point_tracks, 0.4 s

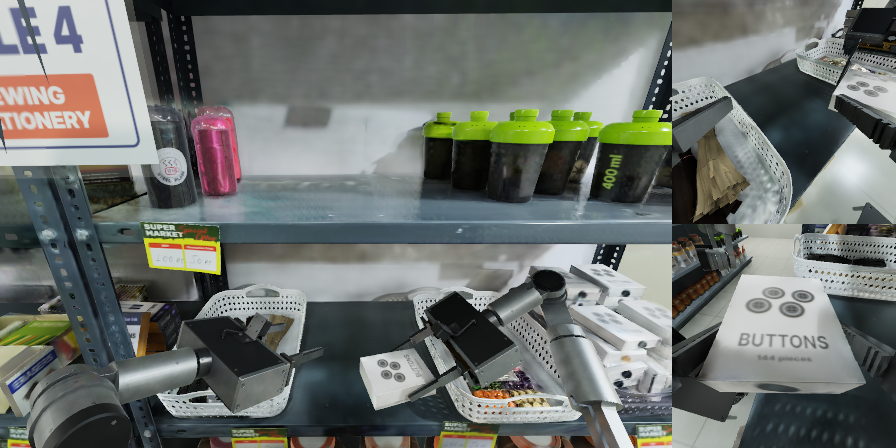R 122 266 521, -86 51 -2, -21 -32 92, 86. L -69 205 518, 60 14 78, 75 21 -62, 91. Base. Camera 516, -1 -94 -33
0: (460.7, 337.3, 0.524)
1: (418.0, 398.1, 0.472)
2: (392.3, 351.1, 0.570)
10: (238.9, 353.3, 0.424)
11: (319.8, 354.5, 0.483)
12: (277.6, 325.6, 0.552)
base: (0.000, 0.000, 0.000)

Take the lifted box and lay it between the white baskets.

0: (460.6, 337.3, 0.524)
1: (412.3, 387.8, 0.491)
2: (396.5, 358.9, 0.552)
10: (263.5, 352.5, 0.443)
11: (340.8, 370.9, 0.480)
12: (306.0, 331.7, 0.564)
